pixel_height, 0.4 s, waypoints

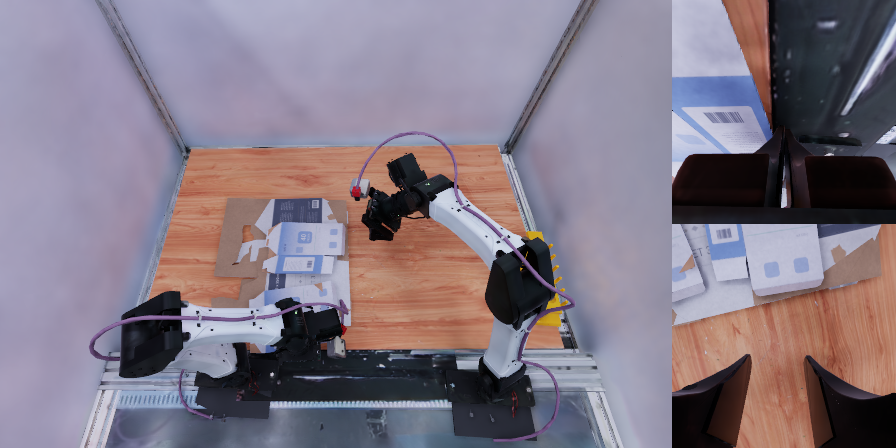R 83 811 498, -64 76 14, 23 1 97, 52. L -141 936 206, -2 100 0, 4 0 -100, 0. Camera 953, -2 85 53, 100 2 0

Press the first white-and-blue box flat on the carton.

R373227141500500500501 L285344018500500501500
